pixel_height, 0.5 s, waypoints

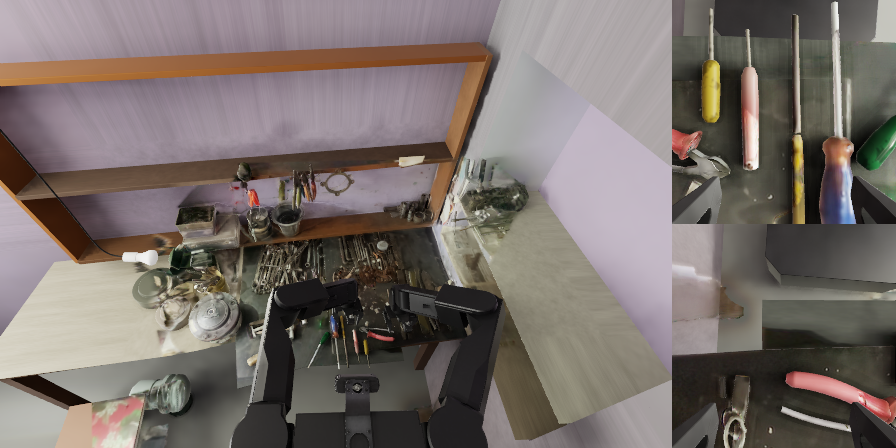R 249 1159 550, 4 93 -37, -99 0 -11, 70. L 52 1165 576, 3 92 -39, -100 -1 -10, 69. Camera 1273, 0 72 69, 100 -1 0

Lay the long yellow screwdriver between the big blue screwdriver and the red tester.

R399328115501501499500 L347315157500498499502
